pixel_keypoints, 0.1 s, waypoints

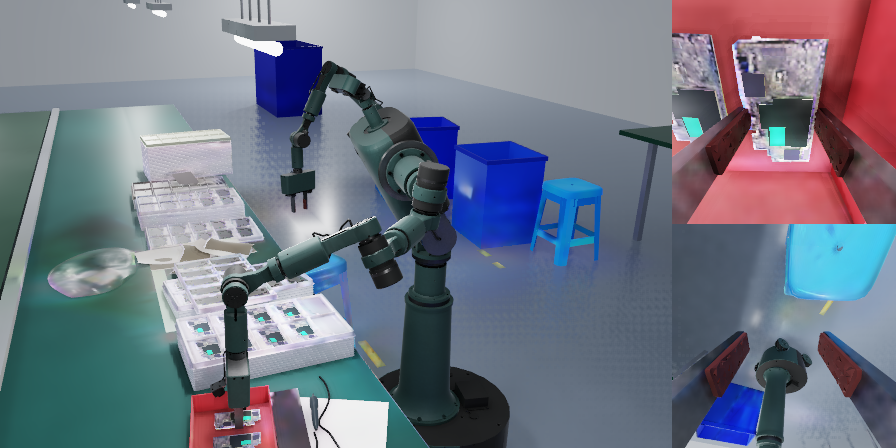R -146 -66 2591, 3 96 27, 70 -21 68, 55. L -207 403 1371, -3 94 34, -18 -34 92, 49. Base. Head 11 62. Camera 871, 0 -94 -34

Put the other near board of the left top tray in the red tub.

R462432500458478502470473499 L402710500402766505404802494 B500500500 E498495
